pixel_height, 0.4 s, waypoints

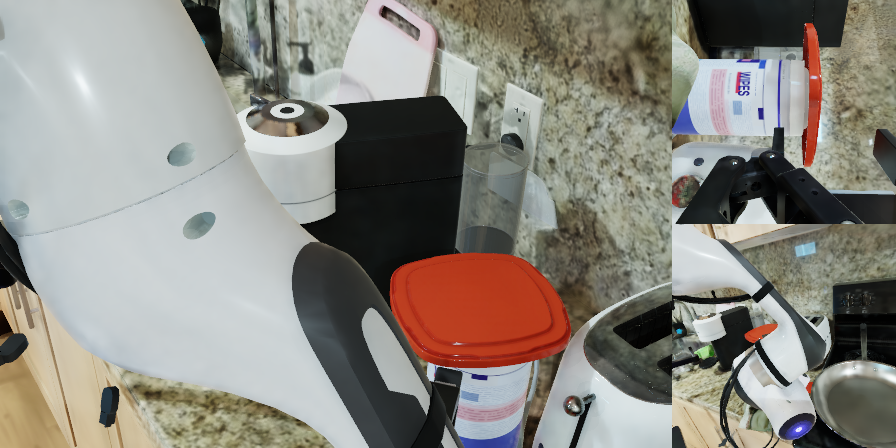R 92 520 502, 27 2 96, 1 -100 2, 68. Camera 742, 0 55 83, 100 0 0

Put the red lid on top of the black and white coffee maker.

R444354224502501498501
